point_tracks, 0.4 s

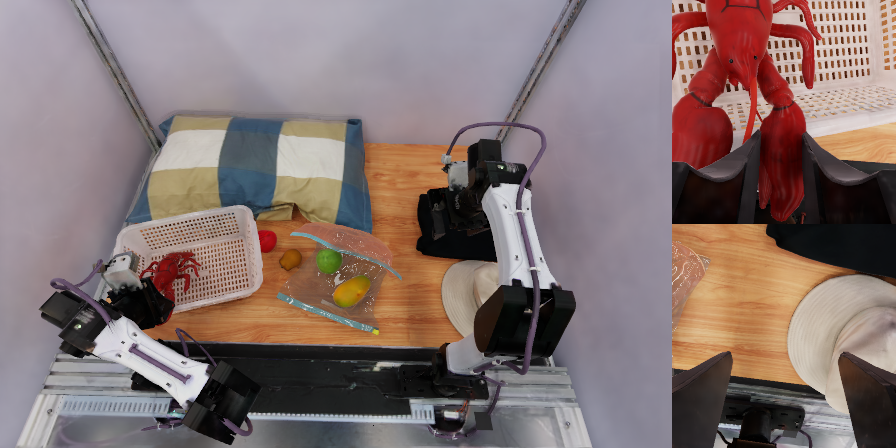R 272 17 843, -8 24 97, 99 -11 11, 81. L -386 179 805, 9 -26 96, 96 -22 -15, 28. Camera 919, 2 -54 -84
0: (475.6, 218.0, 0.727)
1: (431.5, 233.7, 0.838)
2: (472.6, 228.8, 0.849)
10: (128.5, 333.7, 0.690)
11: (172.7, 302.0, 0.802)
12: (153.6, 306.1, 0.809)

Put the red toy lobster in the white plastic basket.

0: (475.6, 218.0, 0.727)
1: (431.6, 233.8, 0.837)
2: (472.4, 228.9, 0.849)
10: (128.1, 332.8, 0.692)
11: (174.2, 300.2, 0.803)
12: (148.6, 305.4, 0.811)
